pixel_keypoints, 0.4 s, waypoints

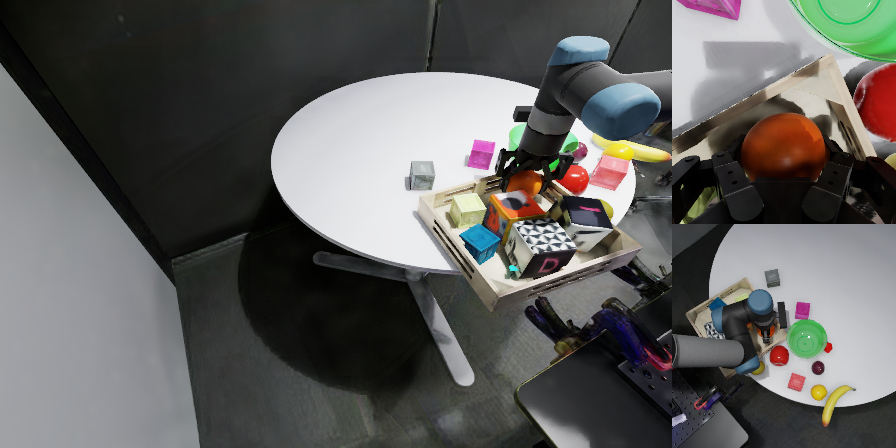R 424 -84 738, 8 69 72, 98 8 -19, 67. Camera 548, -8 -70 -71

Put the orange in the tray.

R703383508672450501695452511
